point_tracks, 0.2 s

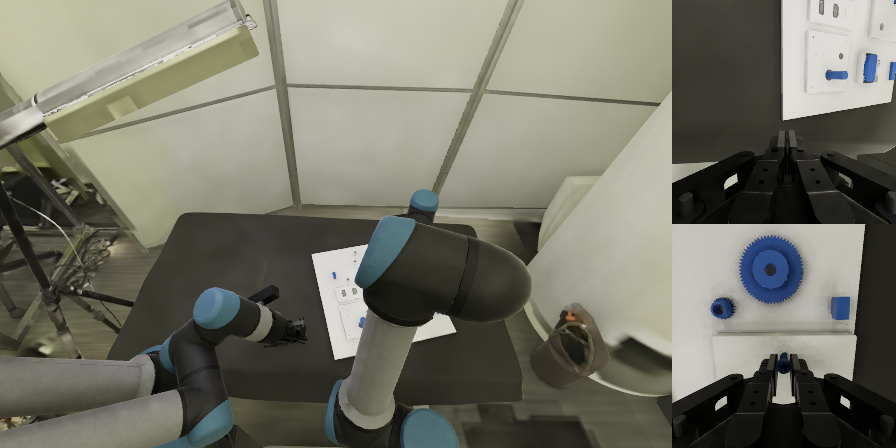R 240 126 1095, -2 66 75, 98 -15 16, 11. L -90 292 815, 50 47 73, 83 -49 -26, 1. Camera 959, 2 -66 -75
0: (413.1, 238.8, 1.005)
1: (401.8, 261.7, 1.092)
2: (410.4, 260.1, 1.097)
10: (270.0, 327.5, 0.728)
11: (304.0, 337.0, 0.813)
12: (297.4, 340.3, 0.818)

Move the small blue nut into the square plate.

0: (403.8, 242.7, 0.972)
1: (394.9, 268.4, 1.052)
2: (400.6, 267.4, 1.056)
10: (269.9, 327.6, 0.728)
11: (303.8, 337.1, 0.813)
12: (297.5, 340.2, 0.818)
